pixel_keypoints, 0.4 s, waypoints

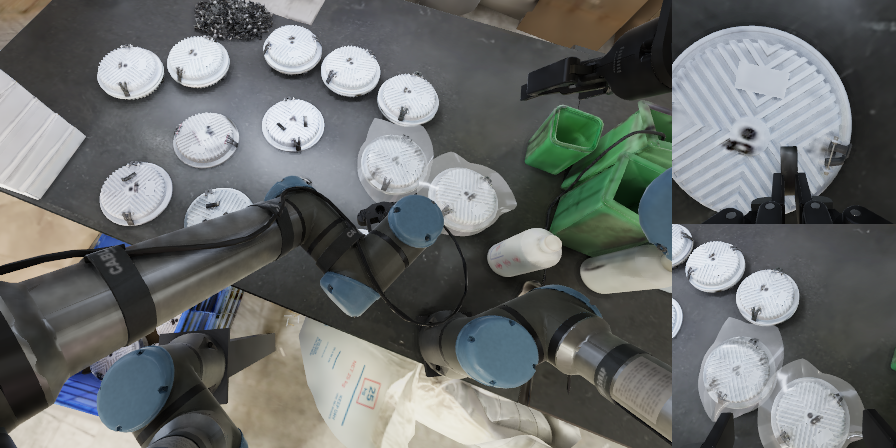R 323 -196 435, -7 -17 98, 100 -5 7, 88. L 100 99 696, -4 32 95, 96 -25 13, 10. Camera 760, 4 -32 -95

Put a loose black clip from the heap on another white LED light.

L549546517543561513535564515
